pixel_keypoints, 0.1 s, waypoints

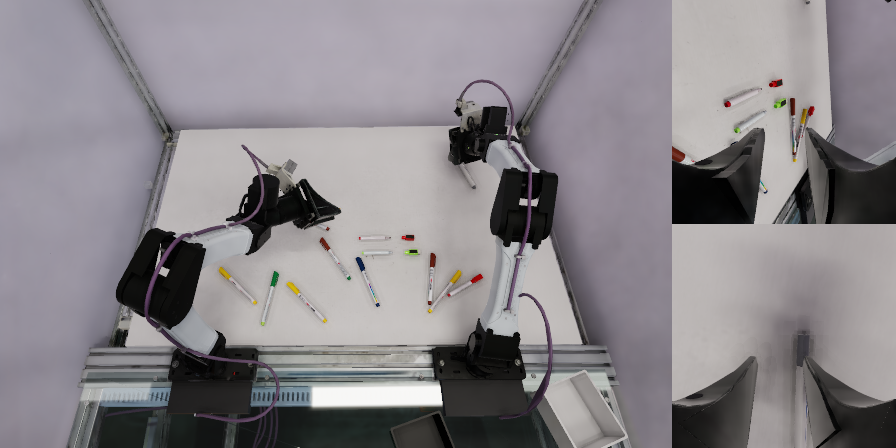R 360 -207 1161, -20 -25 95, 95 -27 13, 38. L -12 -30 965, 79 -26 55, 47 -32 -82, 34. Camera 960, -2 -50 -87

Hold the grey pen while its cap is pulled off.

R648399513615399511635391512 L454502501501476497490488504
